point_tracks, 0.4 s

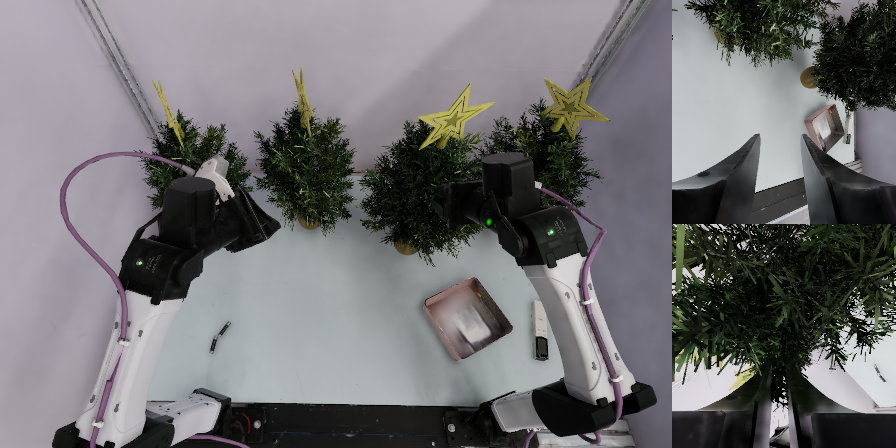R 189 -59 723, -20 -31 93, 4 94 33, 12. L -132 3 708, 38 -34 86, 83 -29 -48, 37. Camera 980, -1 -55 -84
0: (468.0, 210.6, 0.612)
1: (435.3, 184.9, 0.718)
2: (434.6, 201.1, 0.728)
10: (224.6, 251.1, 0.605)
11: (276.8, 221.0, 0.694)
12: (254.2, 229.9, 0.722)

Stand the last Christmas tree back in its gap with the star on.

0: (454.4, 176.8, 0.657)
1: (433.6, 159.8, 0.768)
2: (432.4, 169.6, 0.774)
10: (224.6, 251.1, 0.605)
11: (276.8, 221.0, 0.694)
12: (254.2, 229.8, 0.722)
